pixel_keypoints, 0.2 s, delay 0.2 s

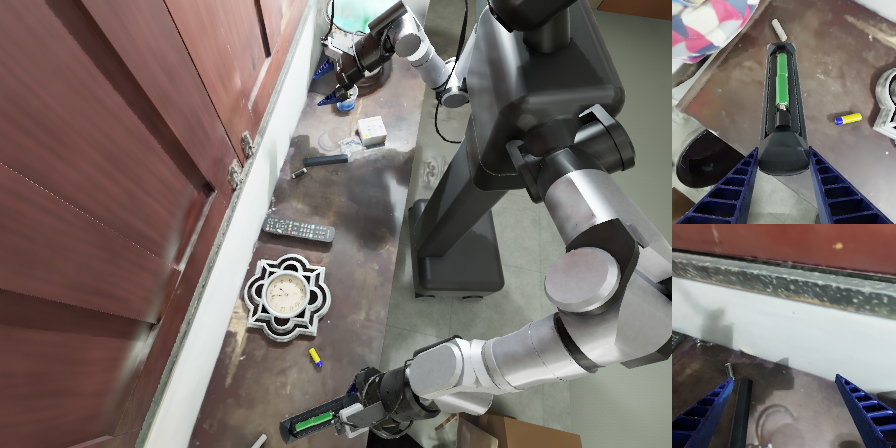R -54 -400 984, -83 33 45, -13 -90 41, 103. L 38 395 719, -54 51 67, -37 -86 35, 49. Camera 964, 0 -39 -92

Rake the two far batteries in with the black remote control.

L541763504502756500511796505
